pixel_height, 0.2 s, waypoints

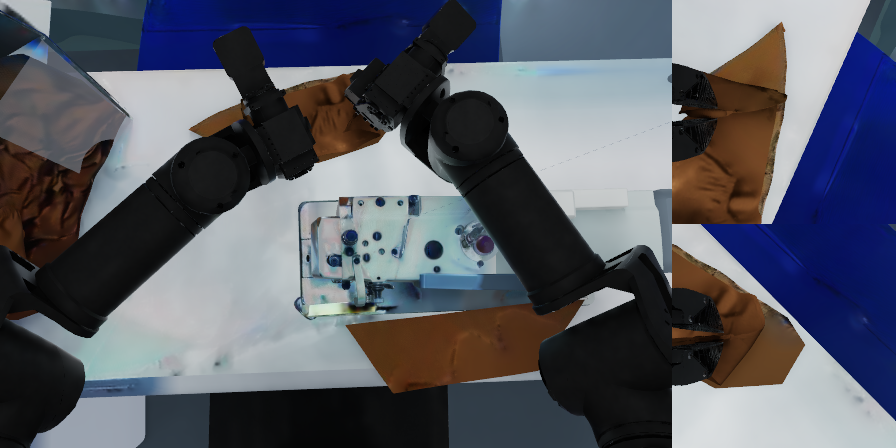R 65 807 277, -10 97 23, 74 23 -63, 9. L -69 802 227, -11 95 29, 90 -3 44, 9. Camera 862, 3 99 11, 100 -3 0

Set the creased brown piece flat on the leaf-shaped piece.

R362106054500502500491 L276136060500500500491
